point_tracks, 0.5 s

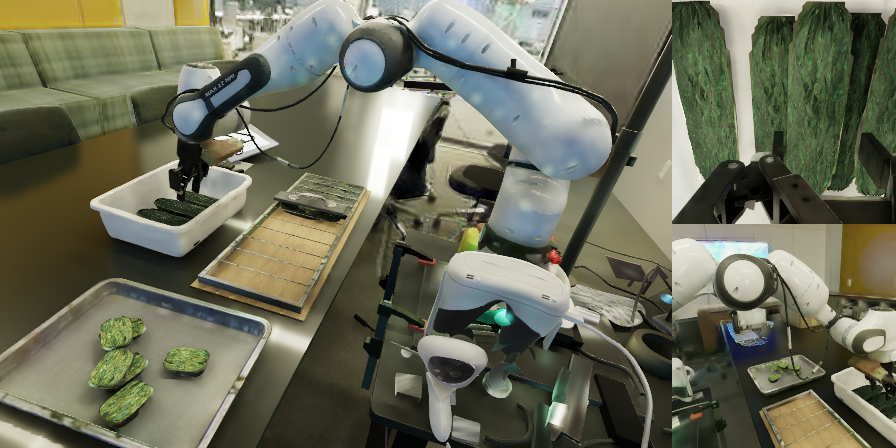R -405 -83 1028, -29 79 53, -32 45 -84, 59. Camera 586, 12 -86 -50
0: (192.2, 154.5, 0.964)
1: (197.3, 188.4, 1.060)
2: (178.7, 199.2, 0.995)

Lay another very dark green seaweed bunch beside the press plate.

0: (193.2, 167.4, 0.979)
1: (197.1, 199.6, 1.075)
2: (180.0, 211.1, 1.010)
